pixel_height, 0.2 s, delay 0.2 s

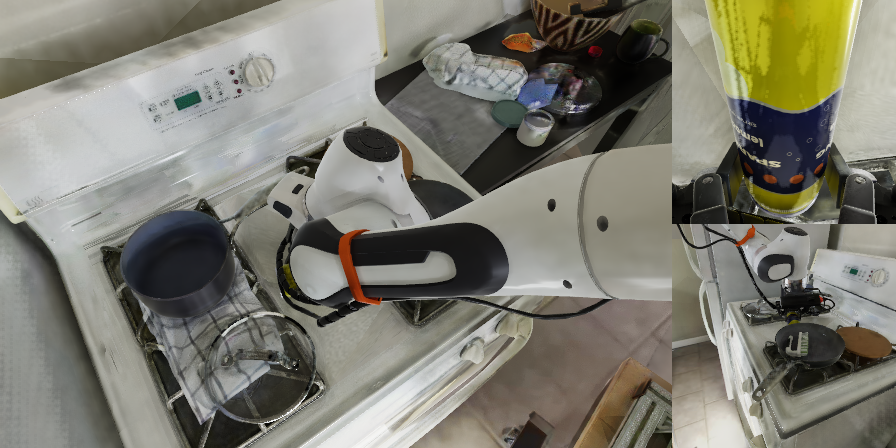R -72 698 373, -33 94 -1, 27 8 -96, 58. Camera 732, 0 82 57, 100 0 0

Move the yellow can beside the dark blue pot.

R292276029500499500460
